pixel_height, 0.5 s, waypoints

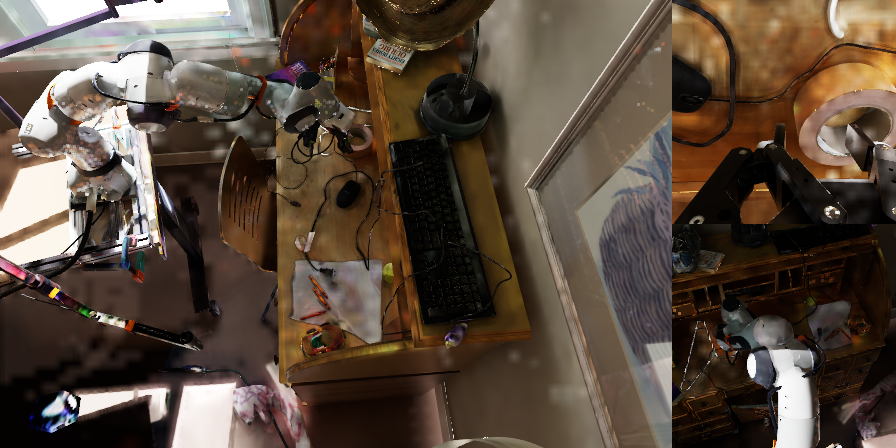R 36 1240 920, 35 94 4, -7 -1 100, 54. Camera 1320, -1 90 44, 100 1 0

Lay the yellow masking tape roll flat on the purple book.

R357151036499500497501
